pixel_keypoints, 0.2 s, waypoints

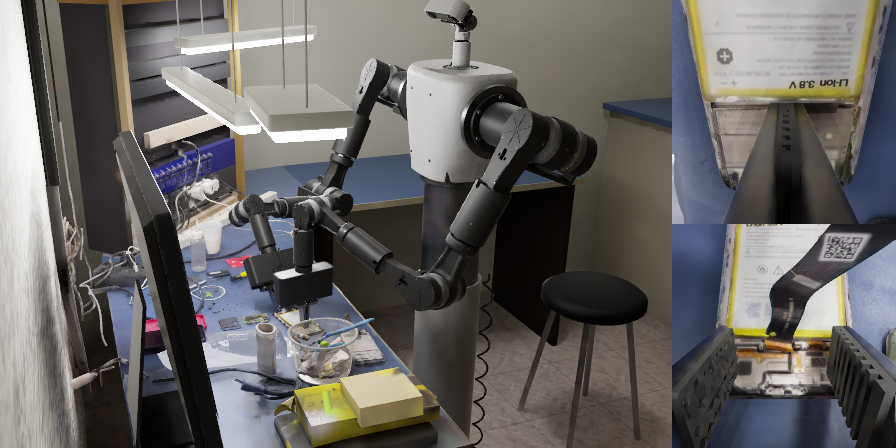R -128 208 1914, 32 92 -23, -85 17 -49, 41. L -78 241 1836, 0 94 35, 86 -18 48, 0. Camera 875, 0 -94 -34

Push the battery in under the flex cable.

R437556500460617499441624501 L469581499473645499466648499
